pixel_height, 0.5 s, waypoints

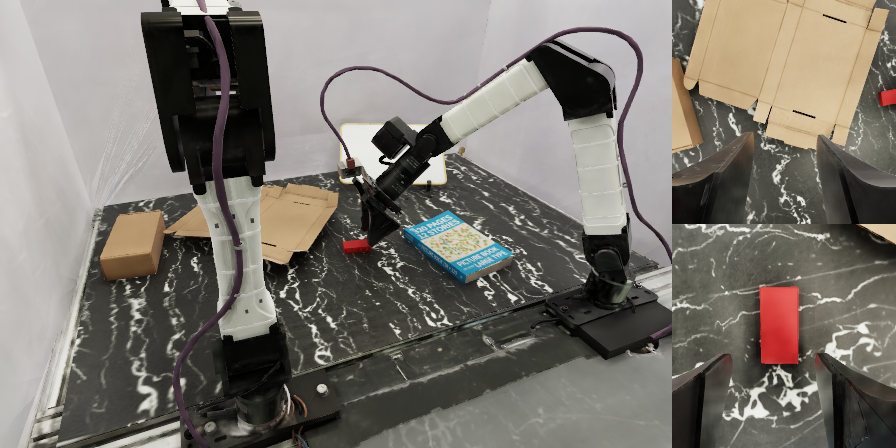R 66 460 756, -68 72 -13, -16 3 99, 62. L -186 179 719, 1 68 73, 100 -1 0, 42. Camera 506, 0 51 86, 100 0 0

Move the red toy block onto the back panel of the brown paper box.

R357242018501499503499 L229104328500500500499
